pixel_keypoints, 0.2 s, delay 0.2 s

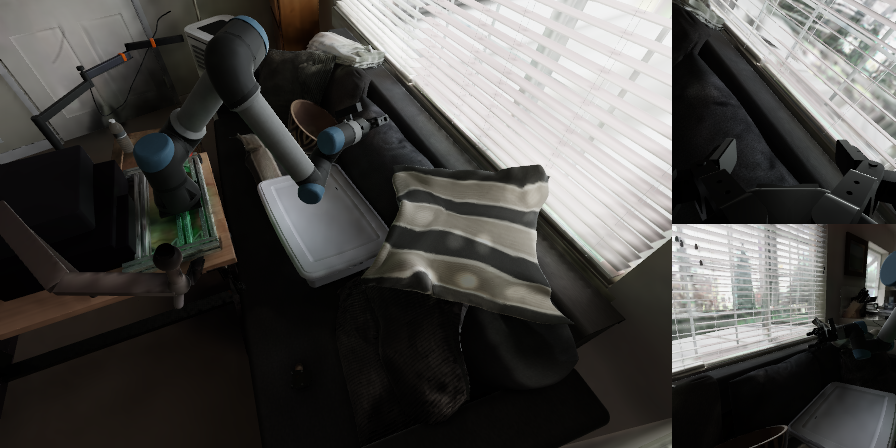R 143 -371 1192, 57 -43 70, 75 -6 -66, 85. Camera 1180, -1 -65 -76

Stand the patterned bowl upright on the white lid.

R508338530508330527536331548
